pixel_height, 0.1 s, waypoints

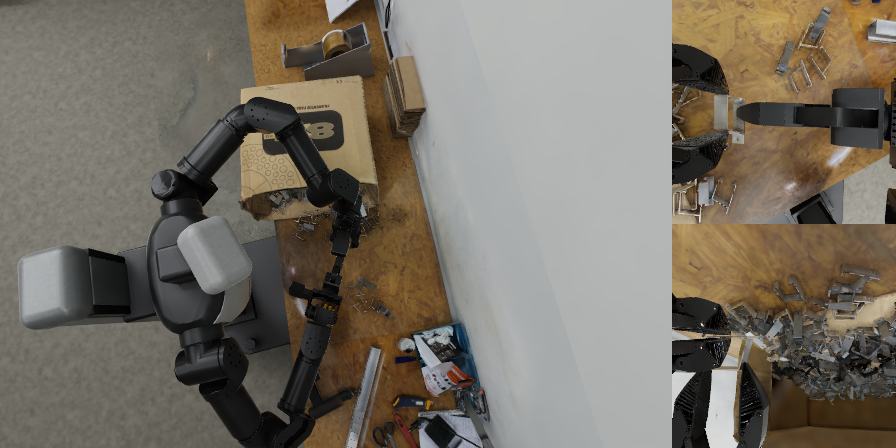R 17 1233 203, 25 44 86, 12 -90 43, 2. L 22 1198 227, -7 96 -26, -97 0 26, 43. Camera 1377, 0 97 24, 100 0 0

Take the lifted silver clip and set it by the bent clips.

R342252144500500500498 L344244178500501501514
